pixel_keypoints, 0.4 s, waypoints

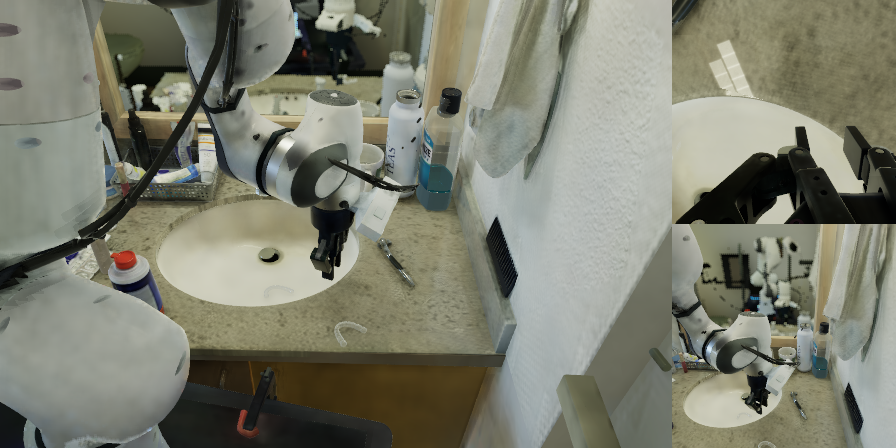R -8 79 933, -1 76 66, -36 61 -71, 32. Camera 714, 1 -77 -64

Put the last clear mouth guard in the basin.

R529541407530604413520633414
